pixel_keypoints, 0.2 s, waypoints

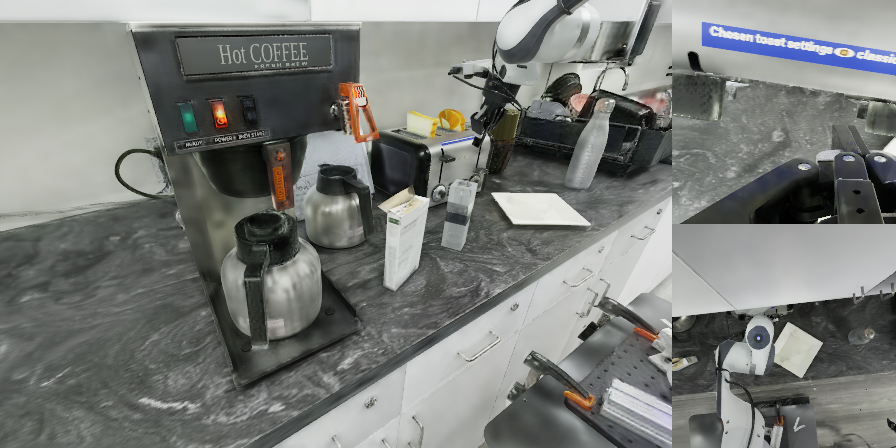R 369 -215 841, -10 73 67, 79 -35 50, 0. Camera 426, -3 -87 -49

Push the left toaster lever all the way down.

R643307470624379475626377470
